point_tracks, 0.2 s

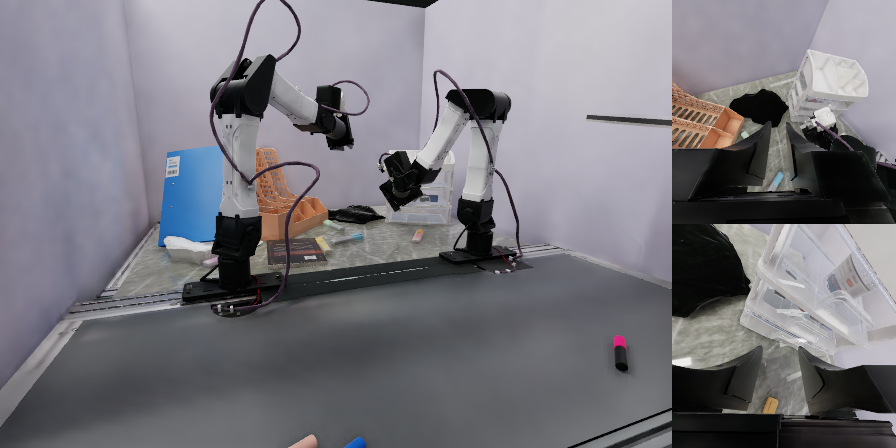R 243 -77 1188, 14 8 99, 85 -53 -7, 59. L 32 -256 1085, 28 -10 95, 94 -16 -30, 25. Camera 307, 0 -97 -24
0: (407.3, 196.6, 1.069)
1: (395.2, 208.0, 1.191)
2: (414.6, 196.1, 1.185)
10: (335.3, 139.5, 0.971)
11: (352.6, 143.1, 1.078)
12: (339.2, 146.3, 1.092)

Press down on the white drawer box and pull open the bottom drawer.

0: (400.0, 206.2, 1.072)
1: (386.8, 211.2, 1.198)
2: (412.7, 206.4, 1.183)
10: (353.1, 139.4, 1.015)
11: (372.1, 140.7, 1.113)
12: (362.4, 141.9, 1.128)
